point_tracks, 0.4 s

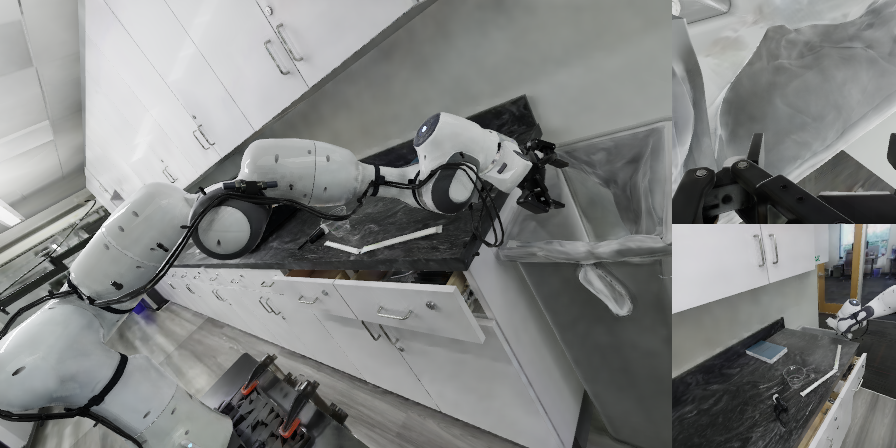R 480 -79 687, 92 27 28, 22 -96 19, 87. Camera 382, -53 -79 -30
0: (519.8, 168.3, 0.653)
1: (560.9, 210.5, 0.676)
2: (565.4, 163.2, 0.697)

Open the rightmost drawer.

0: (486.1, 139.5, 0.644)
1: (523.5, 188.6, 0.667)
2: (533.2, 143.5, 0.691)
